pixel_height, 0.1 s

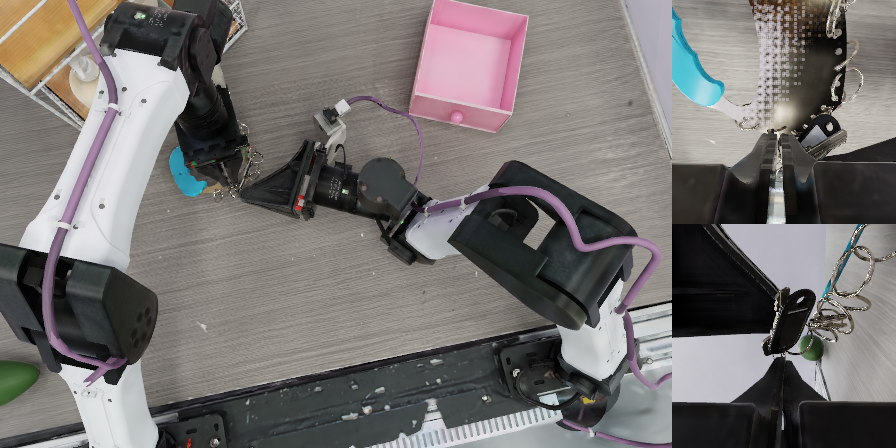R -112 644 154, -96 4 26, 3 100 -3, 1. L -145 642 183, 1 100 -9, 95 2 30, 2. Camera 745, 1 99 17, 100 -1 0

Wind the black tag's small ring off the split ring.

R249197099500496500499 L234175105498523499498
